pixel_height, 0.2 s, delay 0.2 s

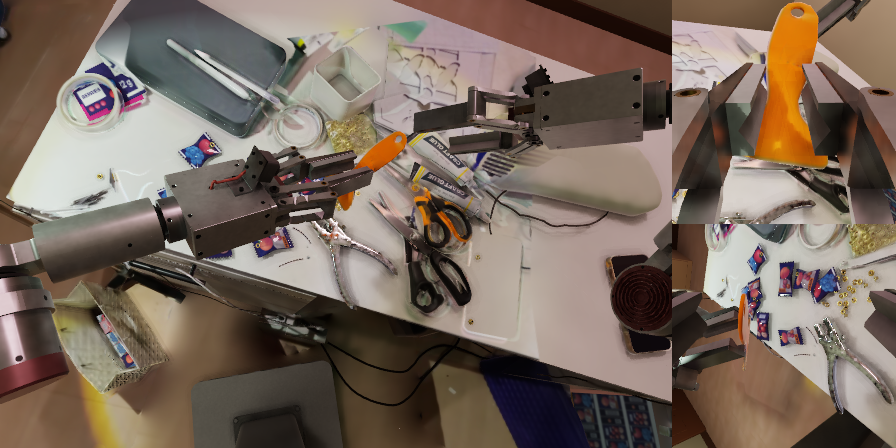R 180 415 225, -69 70 16, 72 69 11, 83. L 89 439 186, 88 26 40, 48 -43 -77, 20. Camera 640, 15 95 26, 99 -16 0

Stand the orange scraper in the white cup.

R396146218481503510500 L352170201500500500489
